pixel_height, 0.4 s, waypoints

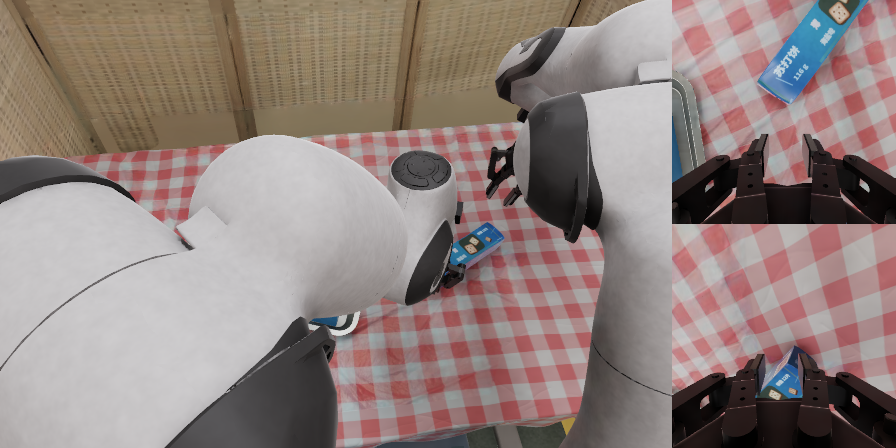R 340 733 604, -30 94 -15, 91 24 -33, 31. L 157 723 394, 17 98 8, 94 -14 -33, 31. Camera 837, 0 81 58, 100 -1 0

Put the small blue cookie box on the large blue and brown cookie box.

R504194104498497497501 L428280106502497503501
